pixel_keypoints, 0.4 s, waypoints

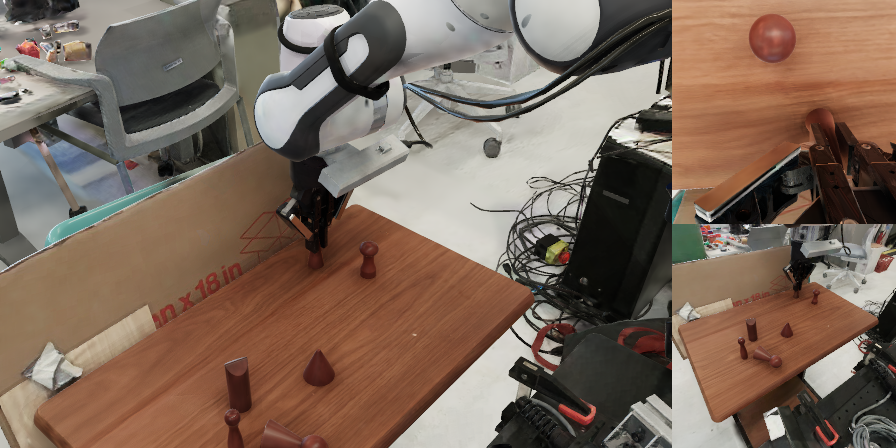R -28 25 1092, -1 81 58, -69 42 -59, 14. Camera 703, 0 -81 -58

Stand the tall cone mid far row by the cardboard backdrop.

R479402488496495497464523481
